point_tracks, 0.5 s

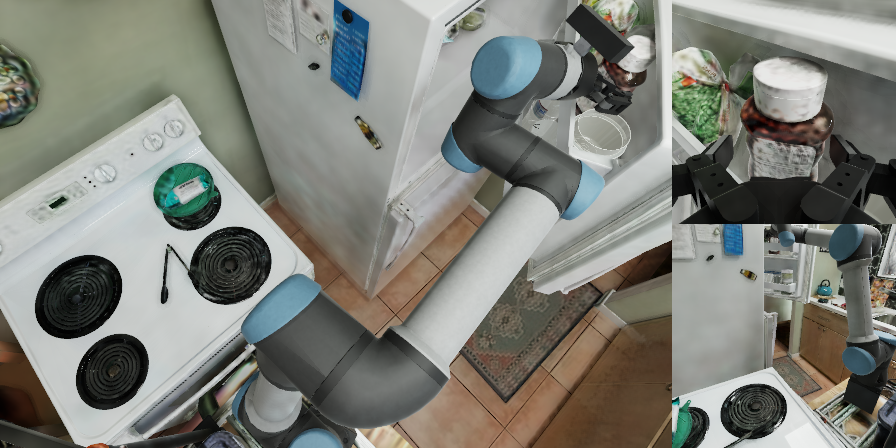R 454 -244 633, 85 -14 51, 39 83 -41, 85. Camera 1099, 0 -40 -92
0: (567.9, 74.7, 0.571)
1: (585.1, 58.8, 0.654)
2: (627.4, 100.6, 0.611)

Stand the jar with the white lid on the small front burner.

0: (558.5, 70.4, 0.549)
1: (577.5, 54.4, 0.632)
2: (620.9, 97.5, 0.589)
